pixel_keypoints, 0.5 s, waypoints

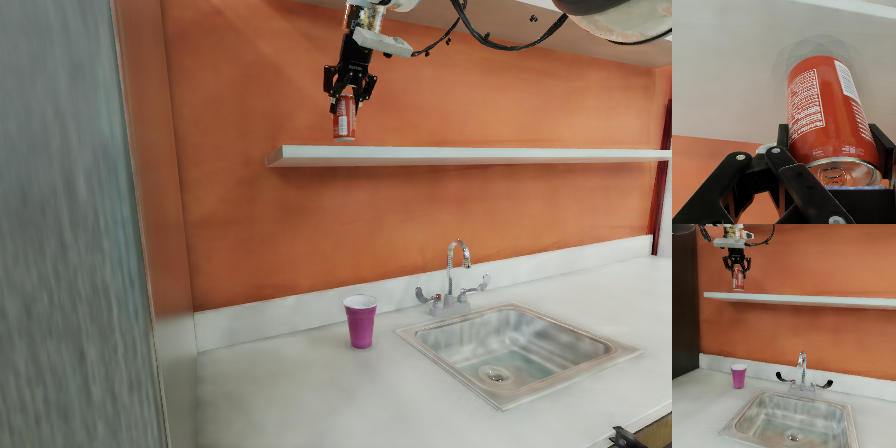R 18 -277 804, -21 86 46, -83 9 -54, 58. Camera 438, -3 -99 -14

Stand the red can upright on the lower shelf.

R518262519515341505502339534
